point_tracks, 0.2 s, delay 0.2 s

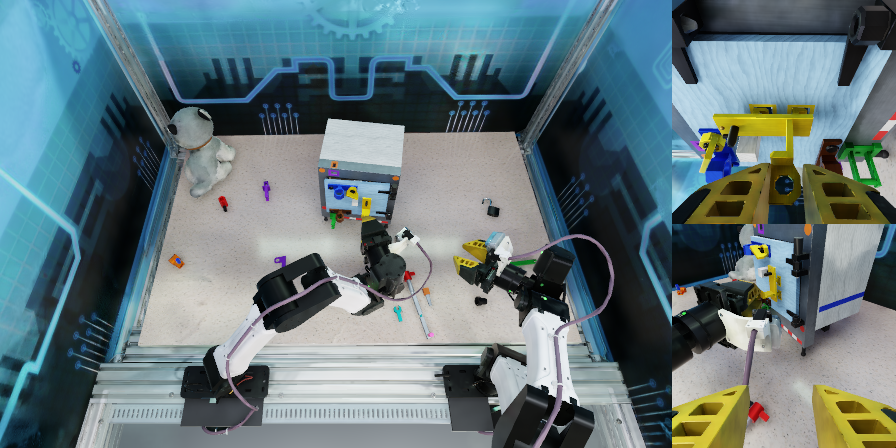R 286 68 885, -74 -43 51, 65 -65 39, 33. L 74 -4 983, -29 -82 49, 3 51 86, 17. Camera 984, -1 -51 -86
0: (514.4, 280.8, 0.823)
1: (456.3, 262.3, 0.874)
2: (468.5, 246.2, 0.895)
10: (381.9, 264.0, 0.924)
11: (365.2, 226.0, 0.999)
12: (365.7, 218.5, 0.967)

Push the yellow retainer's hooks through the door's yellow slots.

0: (514.7, 280.9, 0.821)
1: (456.4, 262.2, 0.872)
2: (468.8, 245.9, 0.893)
10: (381.8, 264.4, 0.924)
11: (365.0, 224.7, 0.992)
12: (365.3, 220.7, 0.974)
